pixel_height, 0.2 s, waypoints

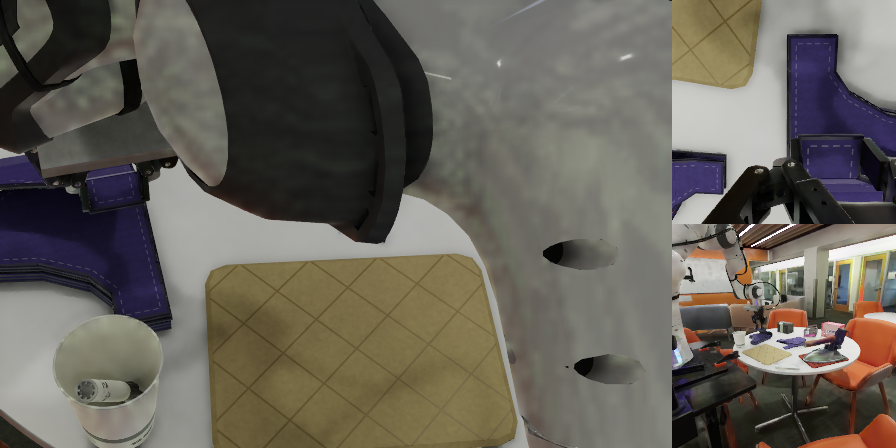R -145 762 609, -1 100 0, -96 -1 -29, 49. Camera 871, 6 79 61, 100 -8 0

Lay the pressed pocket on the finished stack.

R128229093500500499460
